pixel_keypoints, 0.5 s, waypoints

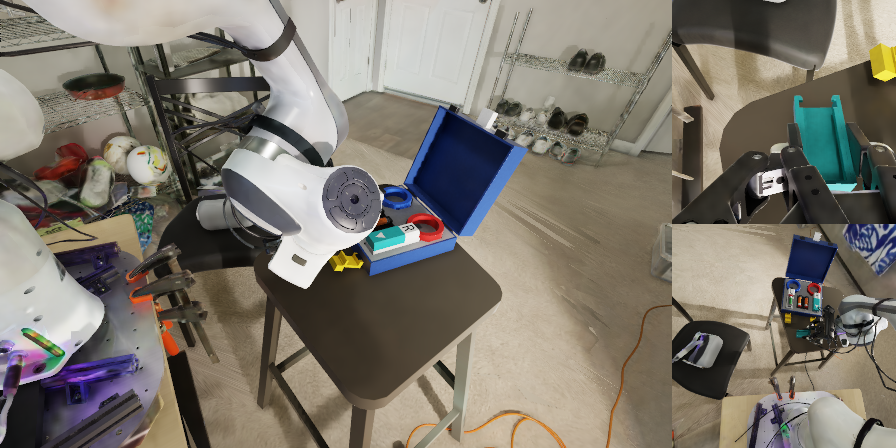R -82 37 658, -29 18 94, 92 -24 32, 36. Camera 441, 3 -77 -64

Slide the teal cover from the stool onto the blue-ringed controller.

R450460516446524492456521474
